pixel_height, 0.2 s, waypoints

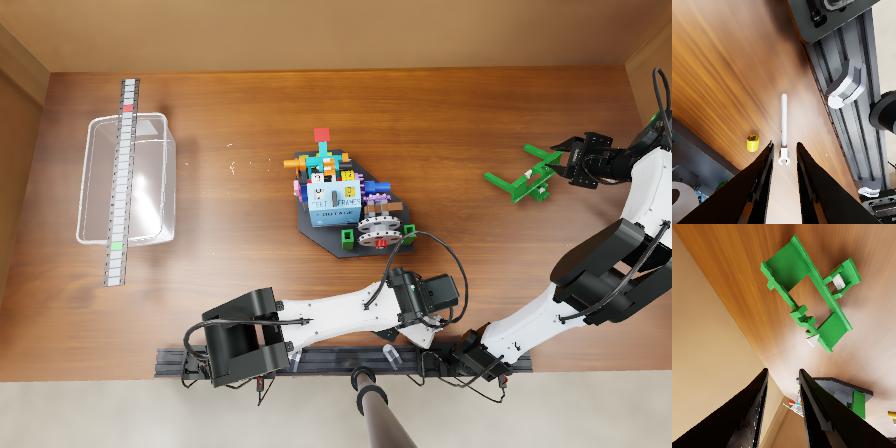R 460 730 382, -35 78 51, -21 47 -86, 33. L 95 825 64, -1 100 -1, -46 -1 -89, 25. Camera 894, -1 95 30, 100 1 0

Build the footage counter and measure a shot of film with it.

R554164143492510506499 L383314069500500500501
